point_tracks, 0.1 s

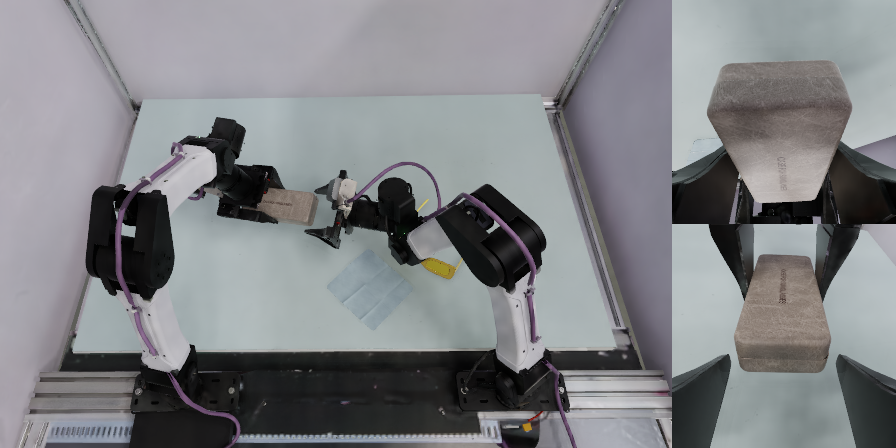R -44 -27 1000, -96 -16 22, 22 -95 24, 87. L -134 -41 1024, 31 32 90, 22 -94 26, 67. Camera 950, -2 -51 -86
0: (370.3, 220.2, 0.974)
1: (309.3, 235.0, 0.988)
2: (320.7, 187.7, 1.013)
10: (248.2, 183.1, 0.917)
11: (279.4, 186.5, 1.036)
12: (269.2, 223.8, 1.013)

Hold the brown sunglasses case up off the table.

0: (366.7, 220.4, 0.981)
1: (306.4, 235.5, 0.996)
2: (317.7, 188.9, 1.024)
10: (248.1, 183.1, 0.917)
11: (277.0, 195.0, 1.031)
12: (271.6, 215.0, 1.018)
